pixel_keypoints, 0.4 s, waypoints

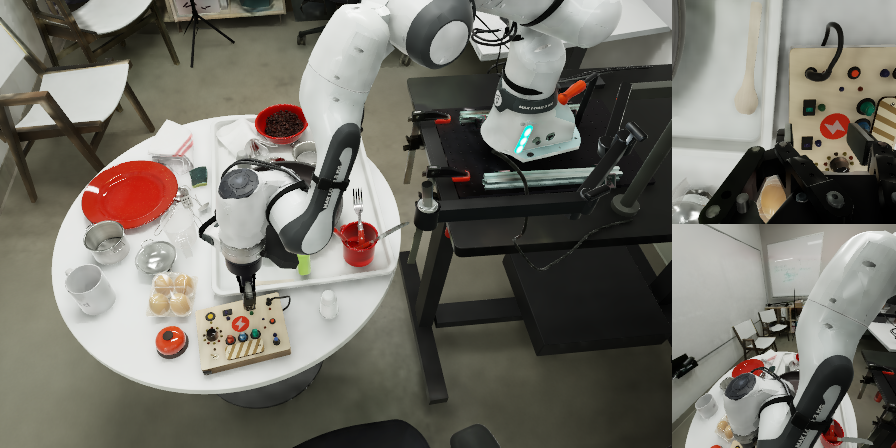R -198 156 1139, -9 66 74, 26 73 -63, 57. Camera 1072, -1 -63 -78

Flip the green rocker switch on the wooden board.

R406561506406589504411628509
